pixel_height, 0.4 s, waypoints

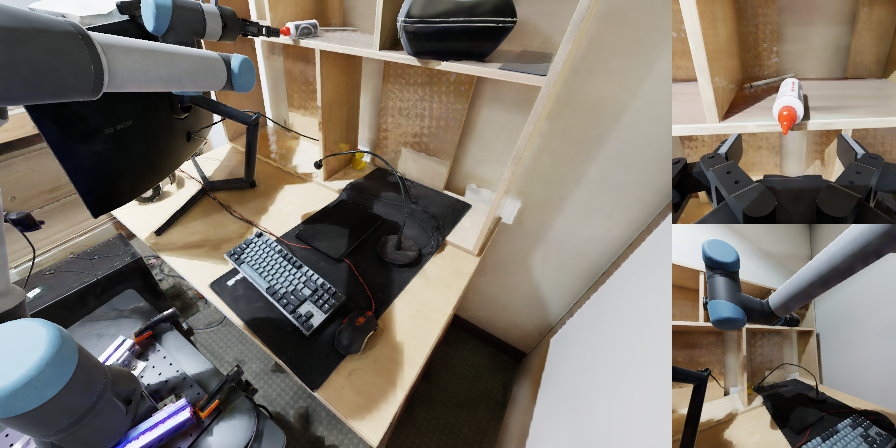R -191 131 966, 67 21 72, 73 0 -68, 85. Camera 646, 0 66 76, 100 0 0

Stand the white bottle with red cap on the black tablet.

R289031508517509483476
